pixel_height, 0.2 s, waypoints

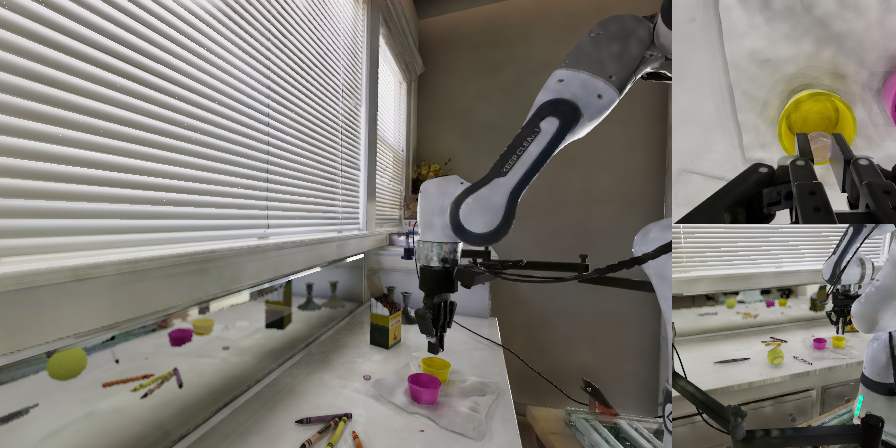R 209 259 666, 0 100 1, -71 0 -70, 19. Camera 330, 0 2 100, 100 -1 0

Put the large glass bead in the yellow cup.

R436347070499501499481
